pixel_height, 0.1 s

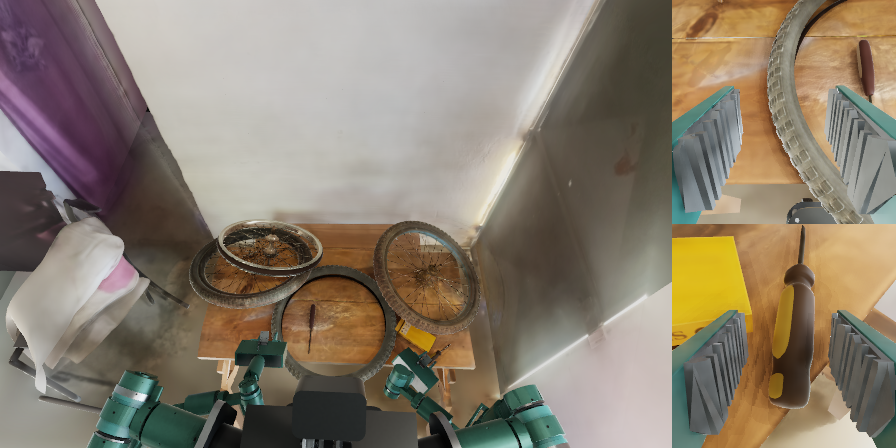R 355 1519 395, 58 64 50, 64 1 -77, 40. L -227 1371 435, 3 72 69, 100 0 -5, 40. Camera 1548, 0 83 55, 100 0 0

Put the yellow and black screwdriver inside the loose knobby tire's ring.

R429359028500500499460 L269336178500500500501
